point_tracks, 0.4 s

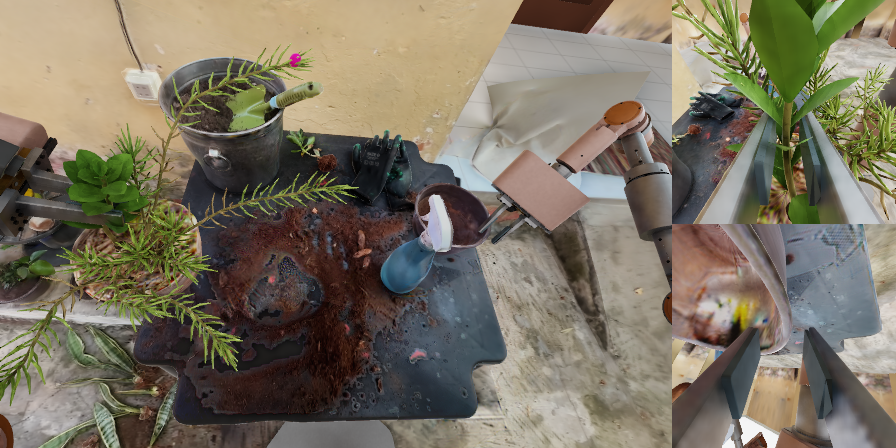R 324 18 607, -61 71 36, 74 67 -8, 29. L -221 -16 286, 89 20 42, 5 85 -53, 15. Camera 605, 12 -52 -84
0: (539.5, 189.6, 0.564)
1: (481.4, 225.0, 0.609)
2: (499.7, 240.6, 0.605)
10: (-66.3, 173.9, 0.236)
11: (105.4, 222.2, 0.277)
12: (117.9, 193.5, 0.295)

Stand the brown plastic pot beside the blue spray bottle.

0: (549.9, 179.9, 0.541)
1: (489.0, 217.6, 0.585)
2: (507.3, 233.3, 0.582)
10: (-66.6, 173.7, 0.236)
11: (105.4, 221.4, 0.277)
12: (117.3, 194.0, 0.294)
